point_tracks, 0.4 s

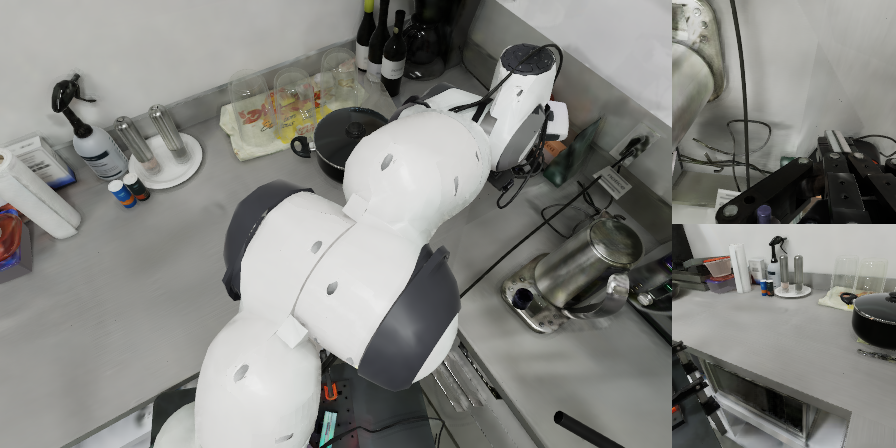R 361 -120 848, 27 33 90, -58 -69 43, 0. Camera 971, -1 -50 -87
0: (507.8, 140.2, 0.739)
1: (504.2, 172.1, 0.843)
2: (497.2, 166.3, 0.852)

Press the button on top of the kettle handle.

0: (537.9, 152.4, 0.714)
1: (531.2, 183.3, 0.818)
2: (524.3, 176.8, 0.827)
